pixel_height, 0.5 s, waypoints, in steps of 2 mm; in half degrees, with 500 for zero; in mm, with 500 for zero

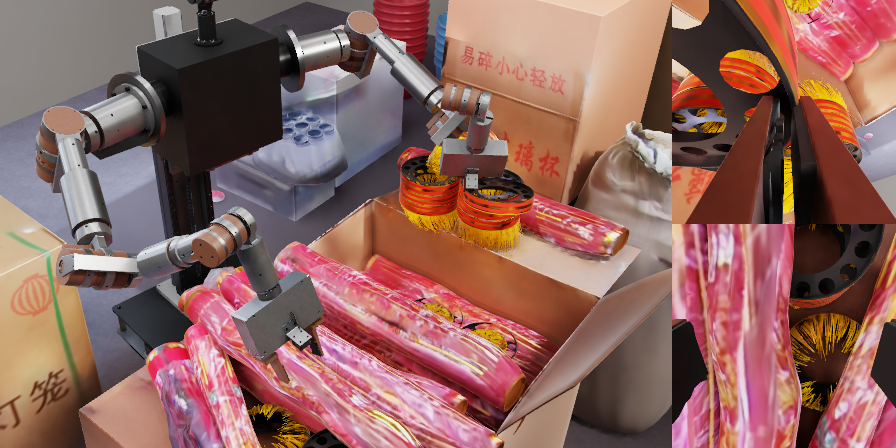R -64 997 1028, 32 93 -15, -72 13 -68, 72. L 315 1007 1640, 1 92 38, -100 -1 5, 4. Camera 1998, 0 56 83, 100 0 0

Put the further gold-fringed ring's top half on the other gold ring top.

R299362501 L468165489515476499496
